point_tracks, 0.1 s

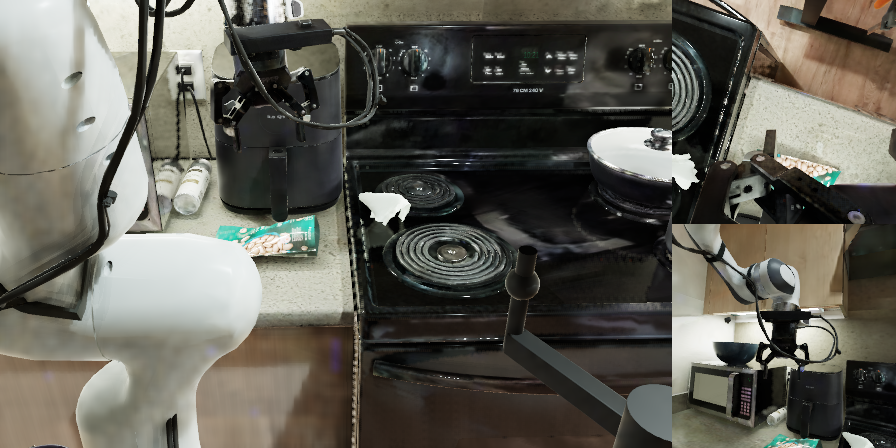R -95 -110 982, 8 93 36, -93 20 -30, 89. Camera 697, 0 -86 -51
0: (260.1, 63.4, 0.938)
1: (306.2, 141.5, 0.998)
2: (233.3, 154.1, 0.965)

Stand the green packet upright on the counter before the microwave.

0: (256.6, 82.2, 0.979)
1: (299.2, 156.0, 1.043)
2: (228.4, 166.3, 1.015)
